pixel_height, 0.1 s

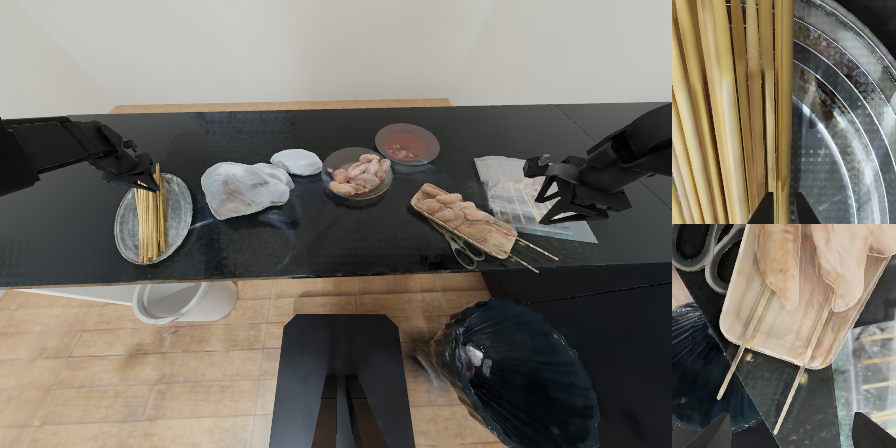R 432 322 219, 1 100 1, 34 -1 94, 55. L -549 438 377, 0 100 0, 90 0 44, 9. Base. Camera 478, 0 87 50, 100 0 0

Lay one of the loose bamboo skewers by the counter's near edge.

R545210156500500500501 L155188040500500500499 B500500500
